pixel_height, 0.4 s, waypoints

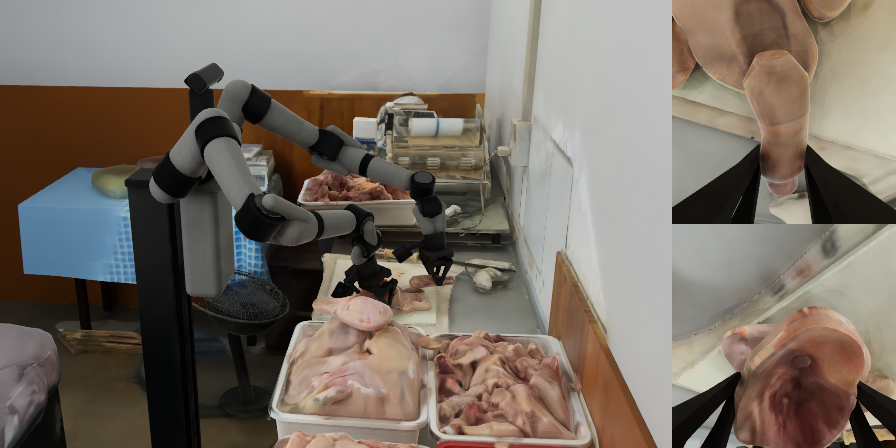R 97 820 1704, 24 94 24, -69 -1 72, 80. L 261 814 1812, 10 99 2, -23 1 97, 33. Camera 861, 0 34 94, 100 0 0

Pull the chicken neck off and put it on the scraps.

R375299041500500500459 L417226159502484497467
